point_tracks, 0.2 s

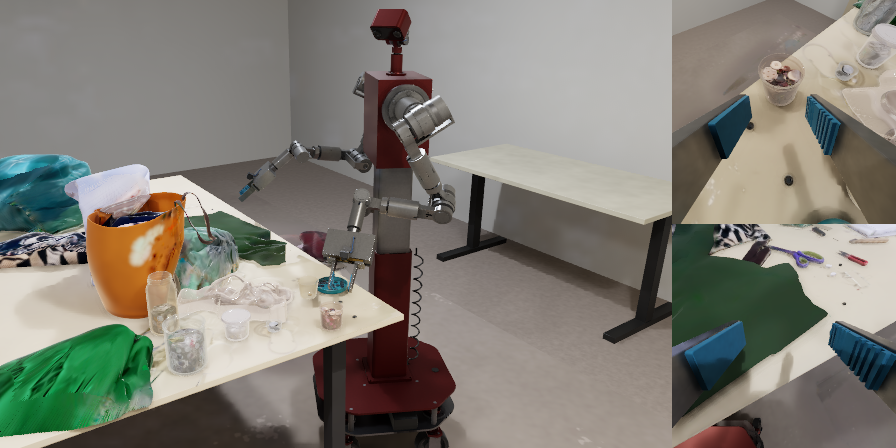R -385 -120 2472, -75 64 14, -12 -34 93, 74. L 13 175 1712, -22 87 -44, -97 -14 22, 50. Base. Head 51 47. Camera 843, 0 -94 -34
0: (264.1, 175.9, 2.455)
1: (242.4, 198.4, 2.429)
2: (243.1, 191.6, 2.516)
10: (349.4, 248.0, 1.765)
11: (328.6, 283.4, 1.720)
12: (352.4, 287.3, 1.704)
base: (0.000, 0.000, 0.000)
head: (0.888, 0.819)

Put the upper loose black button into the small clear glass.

10: (347.5, 240.3, 1.772)
11: (331.0, 277.0, 1.730)
12: (348.1, 279.8, 1.722)
base: (0.000, 0.000, -0.001)
head: (0.886, 0.819)
